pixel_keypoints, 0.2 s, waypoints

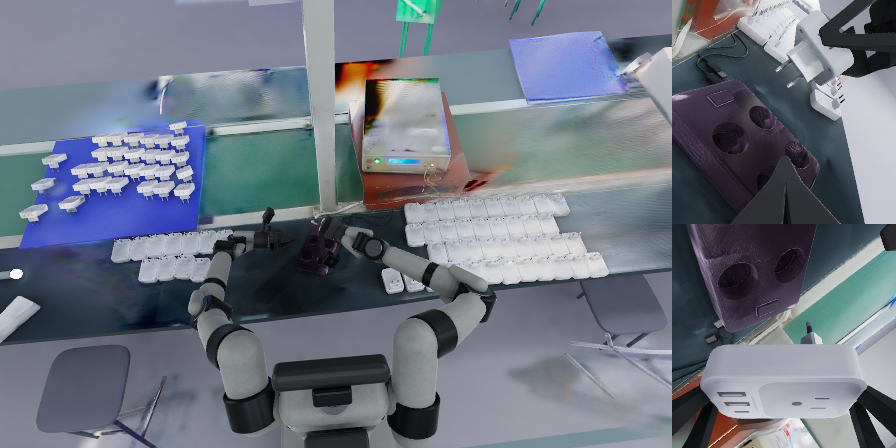R -7 18 1301, -34 -14 93, -83 -42 -37, 82. L -138 54 1330, 97 1 24, 22 38 -90, 0. Camera 1255, -2 -54 -84

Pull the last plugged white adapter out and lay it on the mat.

R522527497510514486497501488 L425523489462521476462519477
